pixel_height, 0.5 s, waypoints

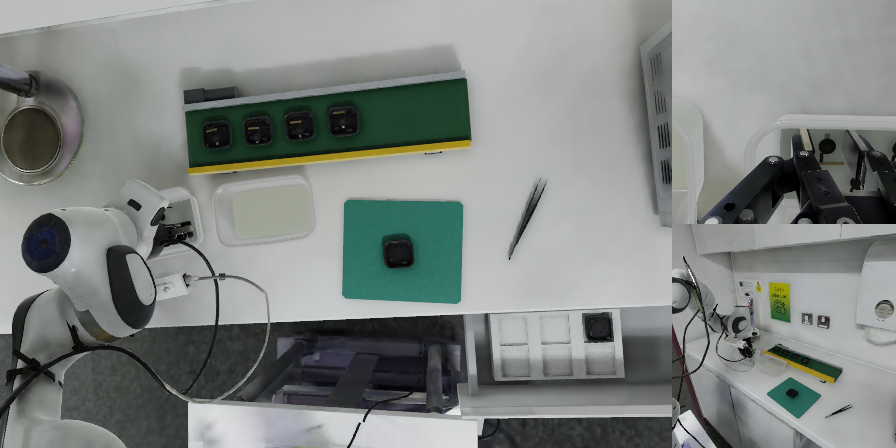R -439 902 -32, 1 100 0, -98 1 -22, 30. Camera 917, -17 99 -1, 99 17 0

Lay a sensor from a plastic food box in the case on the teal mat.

R177234018500500500499
